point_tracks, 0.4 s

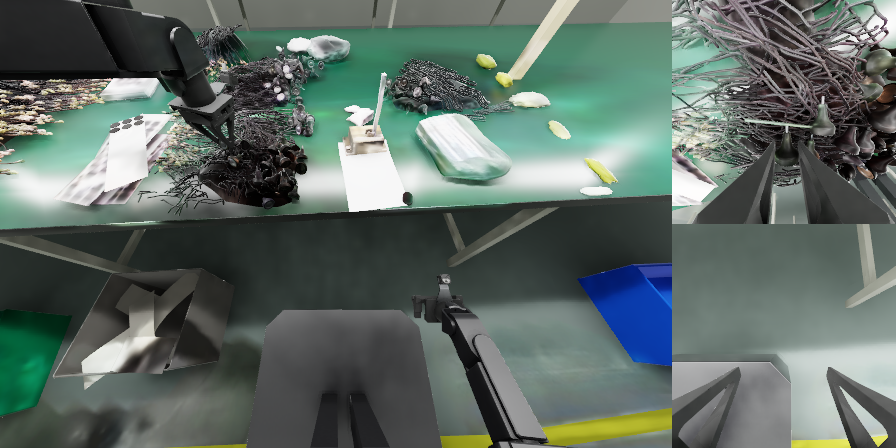R 309 251 626, 0 1 100, 100 0 0, 99. L -258 -192 436, 1 51 86, 94 28 -17, 26. Base. Camera 351, 0 -50 -86
0: (450.6, 316.4, 0.506)
1: (410.8, 299.2, 0.626)
2: (446.6, 299.3, 0.626)
10: (189.9, 81.2, 0.333)
11: (233.3, 143.3, 0.432)
12: (216.7, 139.3, 0.440)
base: (0.000, 0.000, 0.000)

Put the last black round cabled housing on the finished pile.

0: (450.6, 316.5, 0.506)
1: (410.8, 299.2, 0.626)
2: (446.6, 299.3, 0.626)
10: (193.8, 88.8, 0.342)
11: (234.5, 147.9, 0.441)
12: (219.9, 144.3, 0.449)
